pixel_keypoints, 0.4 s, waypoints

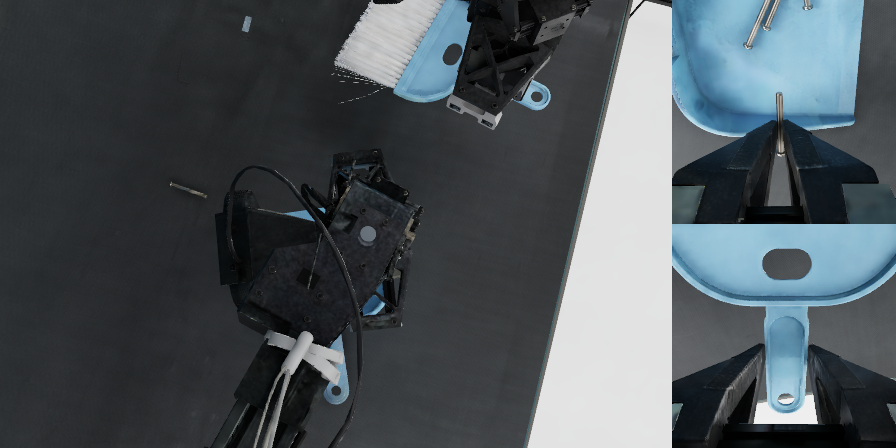R 159 -144 624, 9 18 98, 50 -86 11, 24. L 28 25 634, 1 13 99, -10 -99 13, 2. Camera 693, -1 -14 -99

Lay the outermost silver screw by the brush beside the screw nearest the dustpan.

R689183500659289502669264498 L533516501534529499522548501
